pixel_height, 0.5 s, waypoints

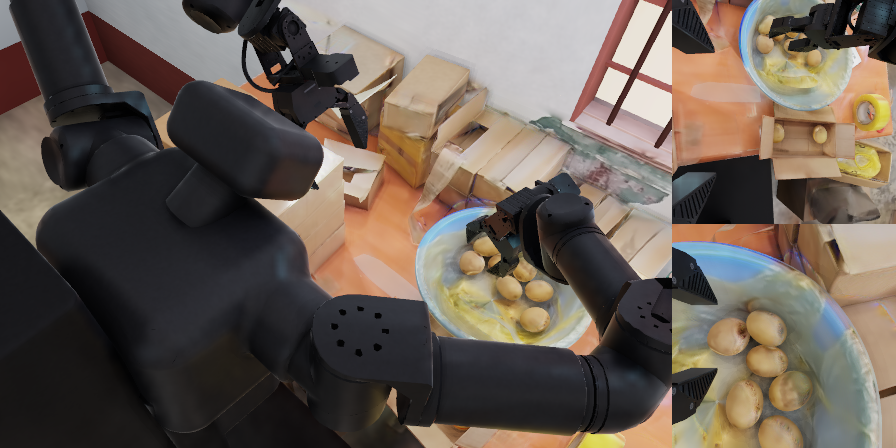R 296 913 640, -6 94 33, 51 32 -80, 64. L 9 665 621, 39 88 -27, -69 8 -72, 108. Camera 1011, 0 79 62, 100 0 0

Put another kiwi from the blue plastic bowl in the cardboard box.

R473261032502501500501 L342176346500500500500
